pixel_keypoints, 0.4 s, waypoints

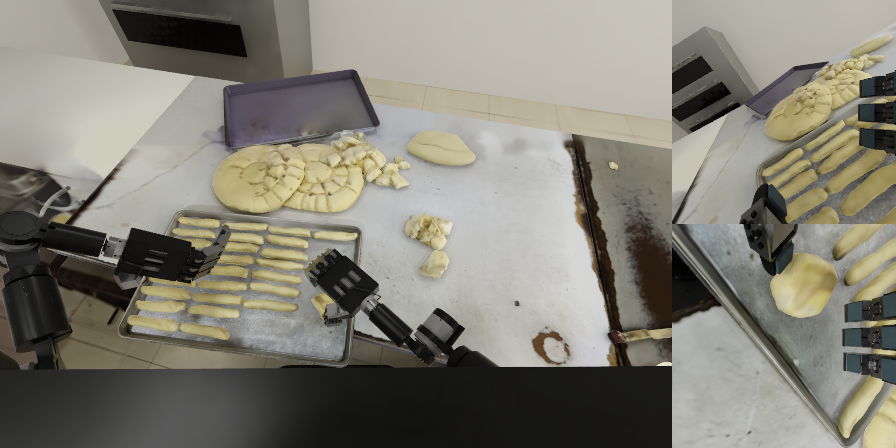R -18 219 897, 5 60 80, 9 80 -60, 91, tips -110 -50 140, -142 -152 135, -117 -173 135, -91 -191 129. L -415 41 824, -31 -56 77, 95 -24 21, 114, tips -111 41 144, -161 174 130, -136 197 129, -109 215 122. Base. Camera 934, 0 -56 -83

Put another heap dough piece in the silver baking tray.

R488569413490576423494630424i500500500m500501500 L336570500367514500313534500t500500500i500500500m501499500r500500500
